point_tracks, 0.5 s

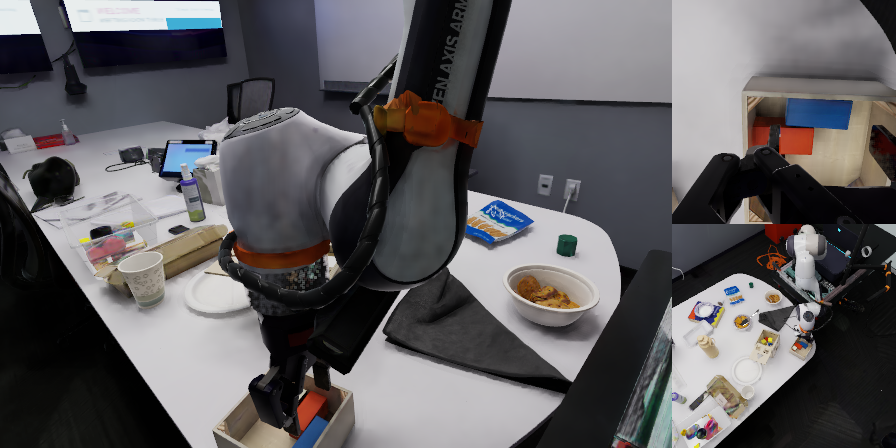R -33 222 465, 10 91 41, -49 40 -77, 67. Camera 483, -8 -90 -42
0: (294.9, 327.5, 0.416)
1: (326.8, 379.7, 0.499)
2: (287.9, 434.7, 0.431)

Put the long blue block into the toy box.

0: (296.1, 334.5, 0.417)
1: (326.0, 385.4, 0.501)
2: (287.3, 441.1, 0.433)
